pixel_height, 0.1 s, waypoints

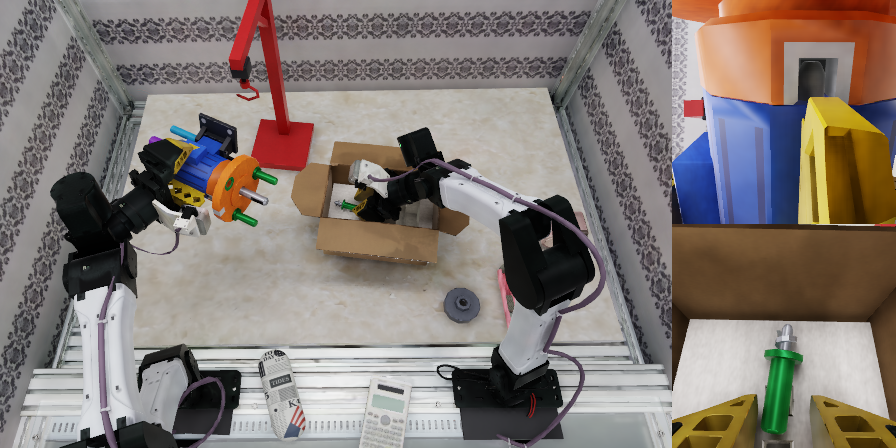R 32 842 522, -76 64 13, 14 -2 99, 25. L -250 627 458, 59 15 79, -7 99 -13, 86. Camera 956, -2 87 49, 100 2 0

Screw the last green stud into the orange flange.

R359205110499500499501 L191169329500500500460
